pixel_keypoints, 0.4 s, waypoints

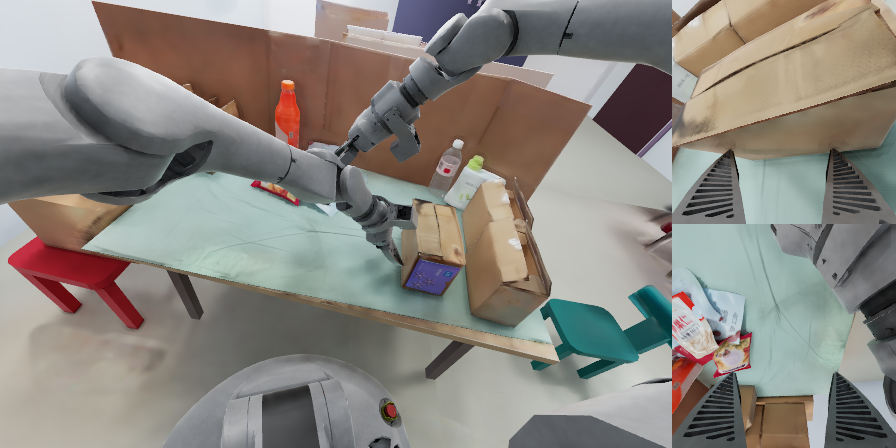R -19 -133 651, -65 43 63, -27 64 -72, 119. L 188 50 770, 54 36 76, -20 93 -31, 120. Base. Head -15 45. Camera 603, 12 -71 -69

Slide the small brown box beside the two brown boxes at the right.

R527371500500397504483442496 L557506507570565504575492509 B500500500
